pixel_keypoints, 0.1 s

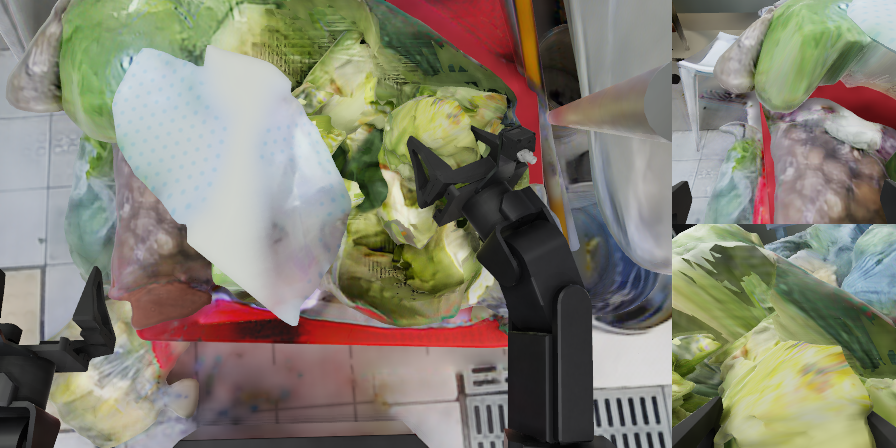R 118 -100 662, -48 -78 40, 86 -35 37, 65. L -304 59 601, -2 -85 53, 100 -2 1, 99. Camera 907, 1 -20 -98

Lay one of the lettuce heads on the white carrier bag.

R665484454574370450627339443
